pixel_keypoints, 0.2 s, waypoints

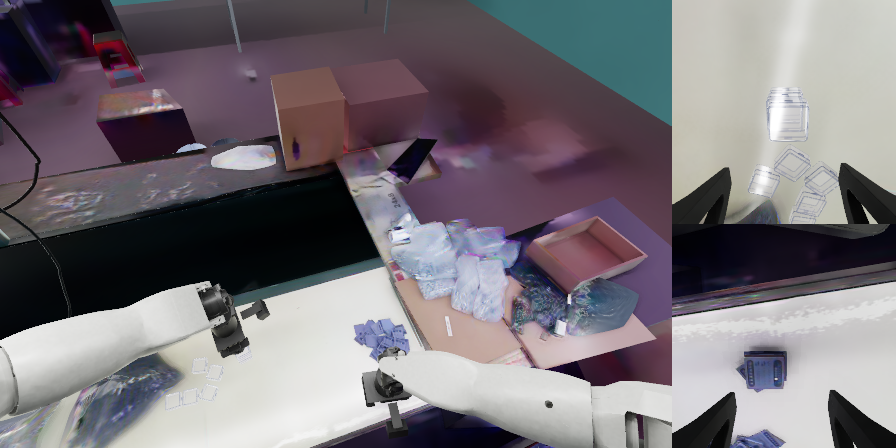R 115 426 834, -1 64 77, -99 10 -10, 57. L -262 297 854, 0 63 78, 48 69 -55, 67. Base. Camera 980, 0 -63 -77

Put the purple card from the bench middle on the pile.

R556721476565738480533745480 L387644500404696497394648502 B500500500
